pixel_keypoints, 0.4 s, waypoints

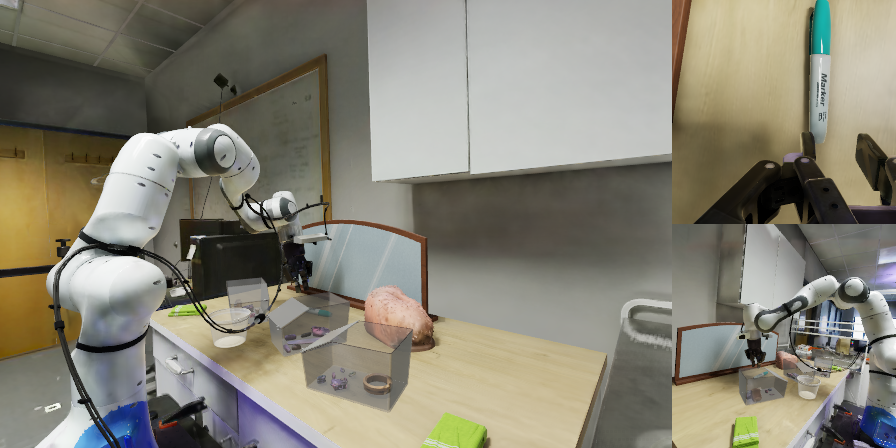R -120 227 1150, 22 97 -12, -61 4 -79, 36. Camera 352, -3 -100 -4

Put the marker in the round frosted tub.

R463565499477611505464618497
